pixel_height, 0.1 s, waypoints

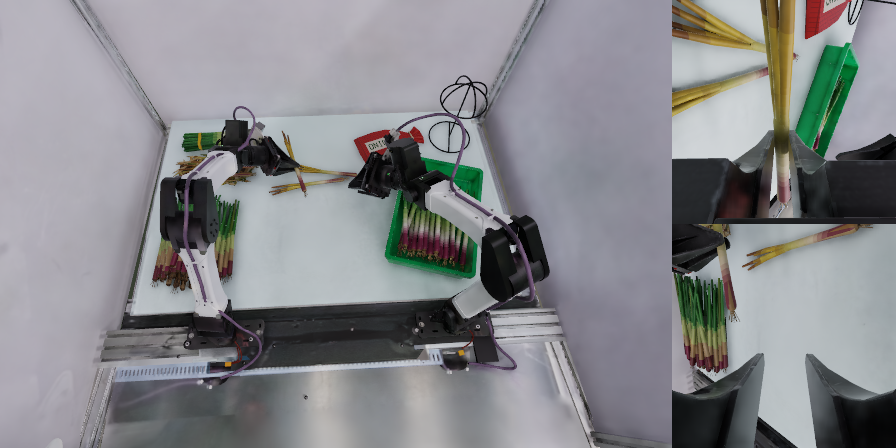R 53 800 526, -61 59 53, 73 68 7, 34. L -135 848 632, 72 55 43, 52 -83 20, 12. Camera 963, -1 89 45, 100 1 0

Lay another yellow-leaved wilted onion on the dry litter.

R374191173502492475500 L280157125496474511498
